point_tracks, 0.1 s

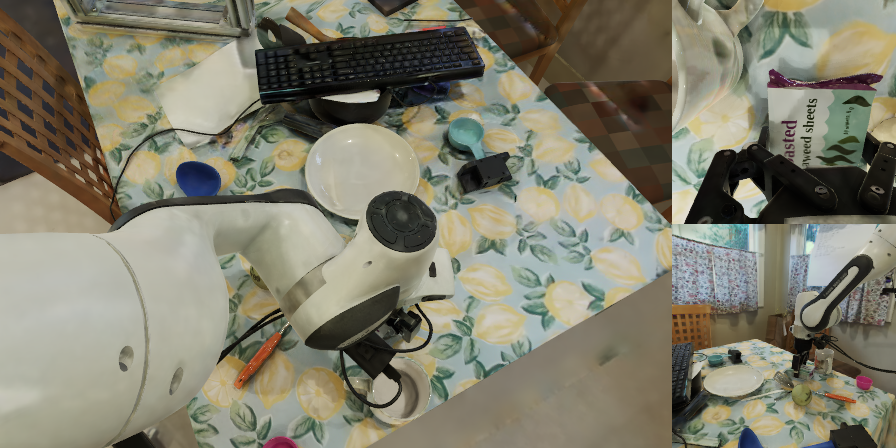R 60 146 714, 0 45 89, -74 -60 30, 83. Camera 717, 0 -45 -89
0: (379.2, 289.6, 0.606)
1: (396.7, 333.2, 0.698)
2: (349.0, 291.7, 0.729)

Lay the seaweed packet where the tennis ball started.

0: (379.2, 289.2, 0.602)
1: (396.7, 333.1, 0.694)
2: (349.0, 291.4, 0.725)
